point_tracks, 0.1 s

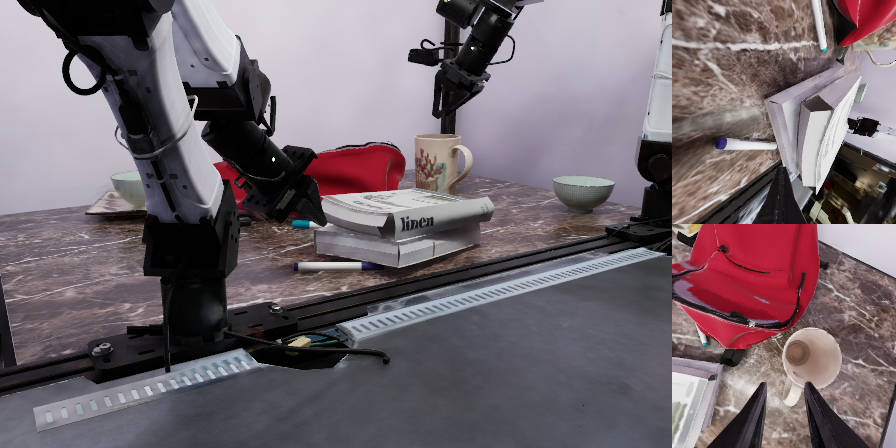R 201 -214 1119, -41 74 53, 54 -28 79, 40. L -25 -7 802, 57 58 58, 55 -80 25, 0. Camera 269, -1 -97 -25
0: (477.2, 52.5, 1.055)
1: (436.6, 111.8, 1.095)
2: (449.3, 107.8, 1.142)
10: (259.8, 161.6, 0.733)
11: (321.9, 212.7, 0.805)
12: (313.5, 224.5, 0.800)

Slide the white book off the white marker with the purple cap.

0: (477.3, 52.5, 1.054)
1: (436.6, 111.8, 1.095)
2: (449.4, 107.9, 1.142)
10: (243.3, 168.1, 0.762)
11: (314.7, 212.3, 0.822)
12: (306.4, 224.2, 0.820)
